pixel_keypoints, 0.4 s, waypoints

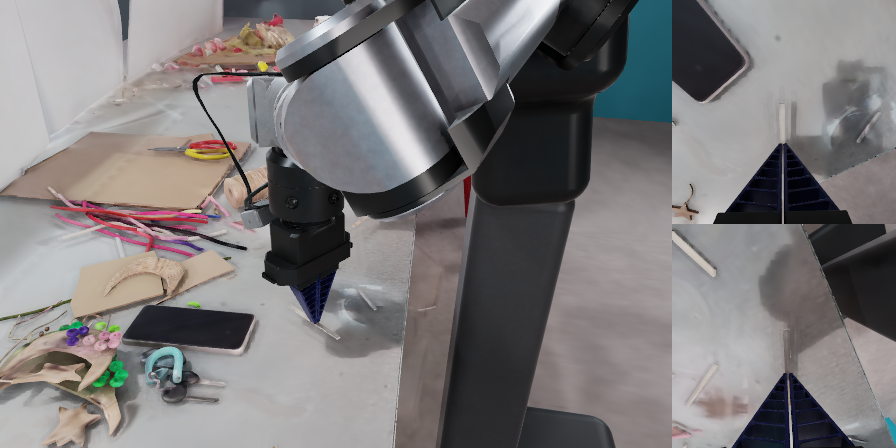R 58 -24 1007, 0 87 49, 79 31 -54, 5. L -29 119 757, -1 87 50, 70 -35 62, 4. Camera 520, 0 -87 -50

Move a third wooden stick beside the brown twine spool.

R524376504517471499527474508 L481479550485588545479601545
